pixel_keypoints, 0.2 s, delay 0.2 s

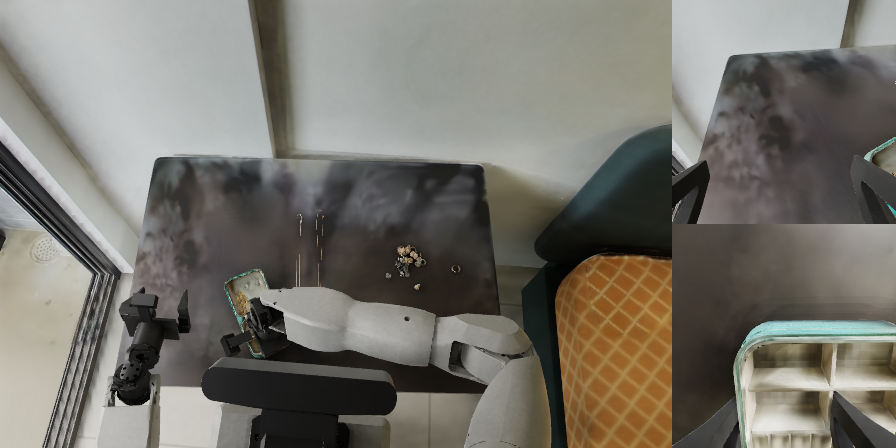R -155 266 1257, -12 48 87, -45 -81 38, 49. L -366 149 1165, 5 -70 72, 100 8 2, 89. Camera 1276, 1 -44 -90

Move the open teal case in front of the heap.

R433646484437689487427655484 L313676500
